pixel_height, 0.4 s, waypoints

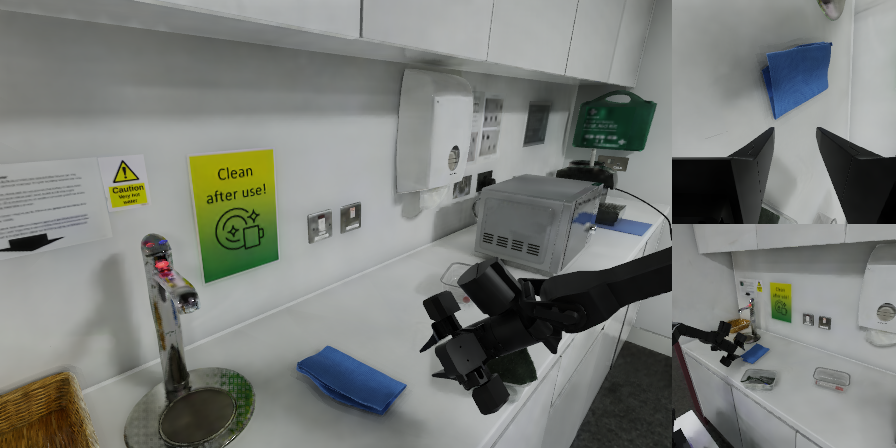R 170 419 528, -56 70 44, -42 -70 58, 39. Camera 527, 0 31 95, 100 -1 0

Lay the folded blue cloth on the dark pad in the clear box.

R403393037512481487495
